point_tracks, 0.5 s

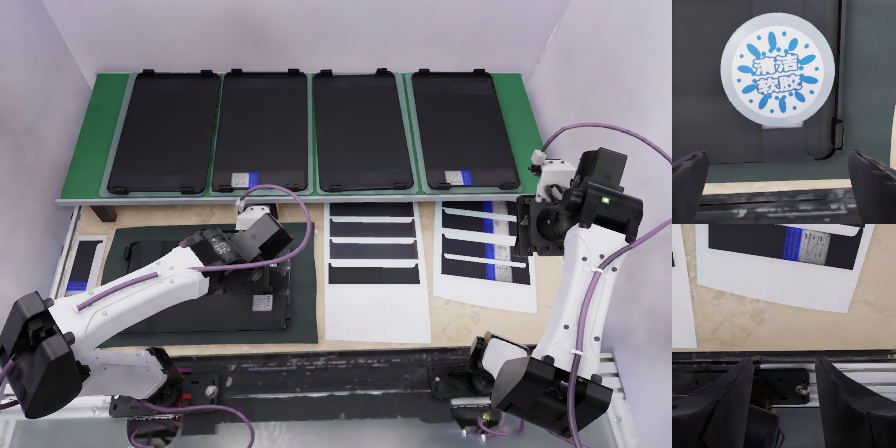R 345 43 840, -4 8 100, 100 -1 4, 40. L -156 114 912, -2 5 100, 100 1 2, 89. Camera 963, 3 -50 -87
0: (564.7, 245.6, 0.720)
1: (512.9, 248.3, 0.839)
2: (546.0, 247.9, 0.841)
10: (244.4, 288.3, 0.792)
11: (283.5, 283.3, 0.913)
12: (227.0, 282.7, 0.911)

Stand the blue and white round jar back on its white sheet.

0: (564.7, 245.7, 0.720)
1: (513.0, 248.3, 0.839)
2: (545.9, 247.9, 0.841)
10: (245.1, 287.6, 0.788)
11: (283.5, 278.6, 0.910)
12: (226.4, 279.9, 0.907)
